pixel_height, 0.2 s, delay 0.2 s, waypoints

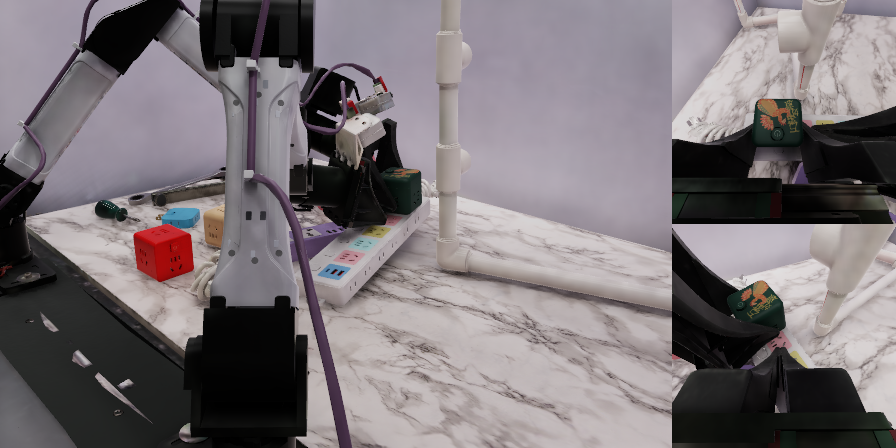R 66 298 857, 86 23 46, 45 8 -89, 0. L 101 279 905, 84 29 -46, -50 7 -86, 58. Camera 369, 0 34 94, 100 0 0

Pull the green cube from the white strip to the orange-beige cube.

R378233045493499501500 L406177117500502491460
